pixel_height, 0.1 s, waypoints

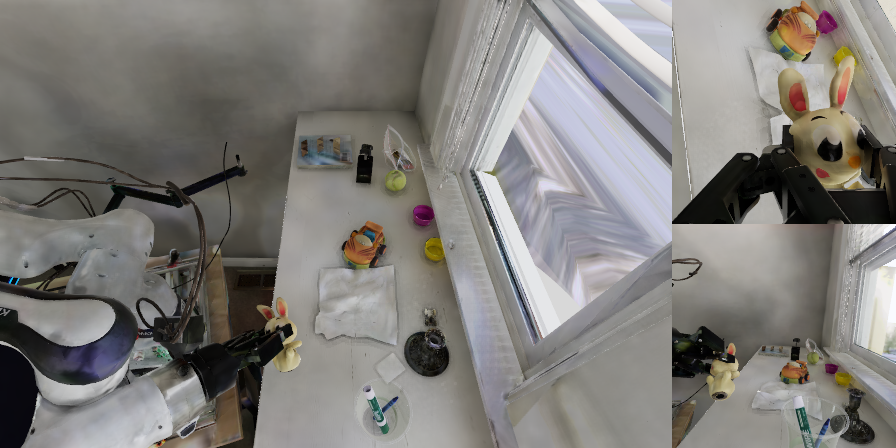R -105 595 235, 63 44 64, 72 -64 -26, 49. Camera 720, 0 77 63, 100 0 0

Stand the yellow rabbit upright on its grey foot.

R279330124504502501460
